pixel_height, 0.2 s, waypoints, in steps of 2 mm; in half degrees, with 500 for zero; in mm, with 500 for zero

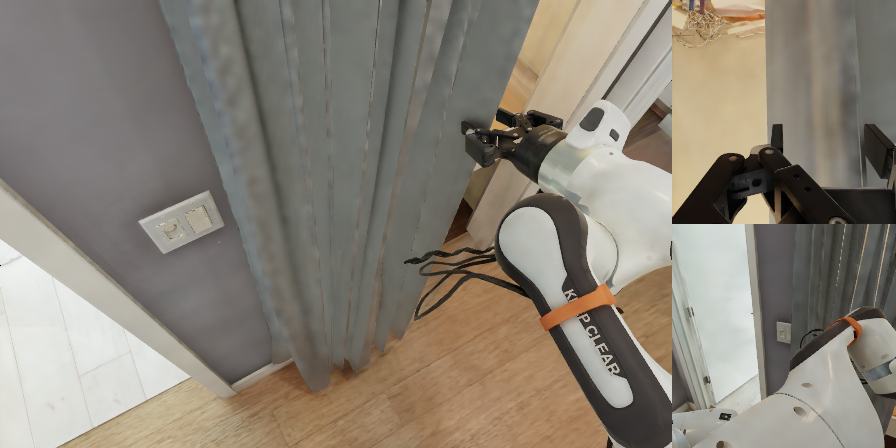R 235 584 500, -39 42 82, -91 -1 -42, 60. Camera 1857, 0 88 47, 100 0 0

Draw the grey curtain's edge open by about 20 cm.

R502110635500498499499
